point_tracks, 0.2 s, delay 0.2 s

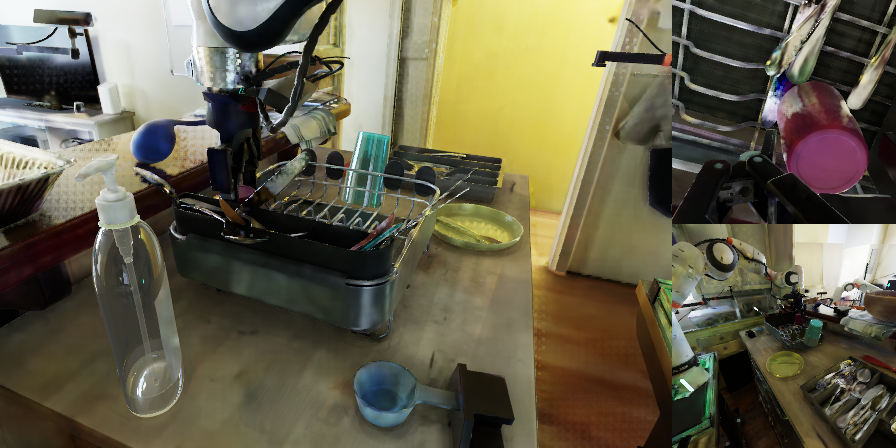R -141 -35 623, -1 89 46, -15 45 -88, 73. Camera 373, 3 -90 -44
0: (234.2, 120.9, 0.568)
1: (252.5, 188.9, 0.664)
2: (231.1, 213.9, 0.583)

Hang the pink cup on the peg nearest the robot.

0: (232.1, 121.8, 0.571)
1: (249.2, 189.1, 0.667)
2: (228.5, 214.0, 0.587)
